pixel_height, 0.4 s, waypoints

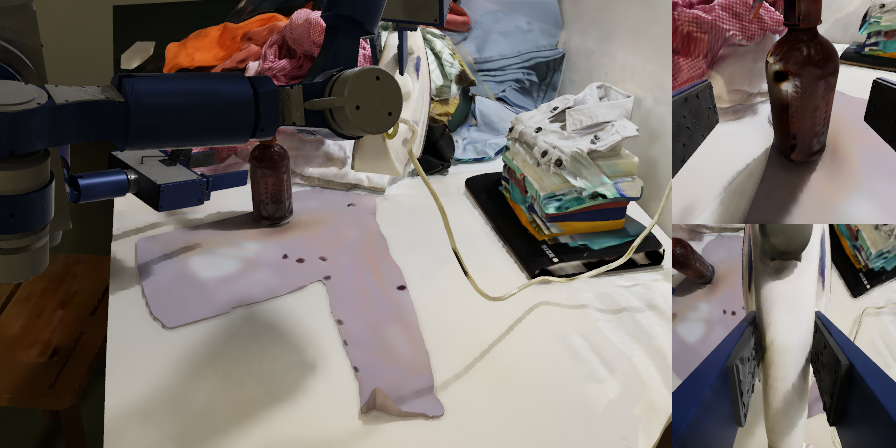R 71 448 1174, 11 91 40, 96 1 -28, 26. L -188 718 1390, 74 21 64, 66 0 -76, 86. Camera 842, 0 51 86, 100 0 0

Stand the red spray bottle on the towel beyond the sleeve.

R391061393500500500474 L233171115500501501501
